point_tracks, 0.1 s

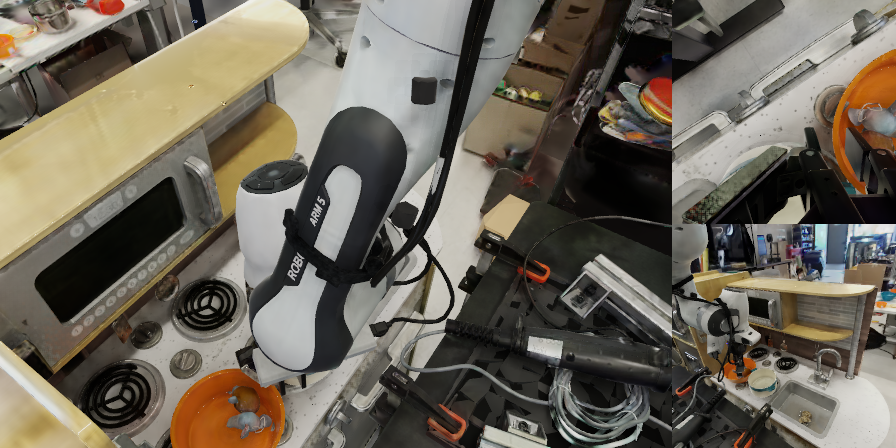R -62 220 728, 0 78 62, -92 24 -31, 26. Camera 867, 0 -67 -74
0: (286.6, 324.6, 0.654)
1: (306.9, 376.4, 0.735)
2: (275.5, 387.4, 0.721)

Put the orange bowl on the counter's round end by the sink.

0: (278.3, 330.3, 0.664)
1: (298.9, 380.4, 0.746)
2: (267.7, 390.7, 0.733)
